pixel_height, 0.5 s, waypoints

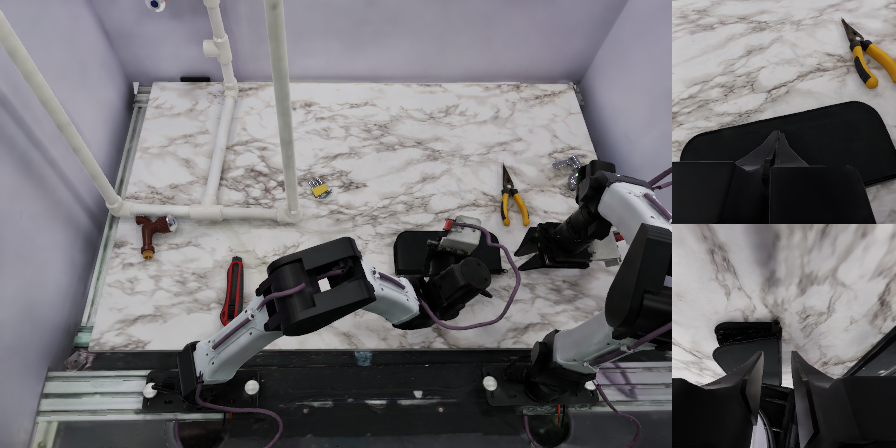R 385 876 428, -14 99 0, 2 0 -100, 28. L 233 884 476, 21 21 96, 98 0 -21, 0. Camera 942, 1 86 50, 100 -1 0

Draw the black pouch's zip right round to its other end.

R511270017500499500499 L440252038510503498555
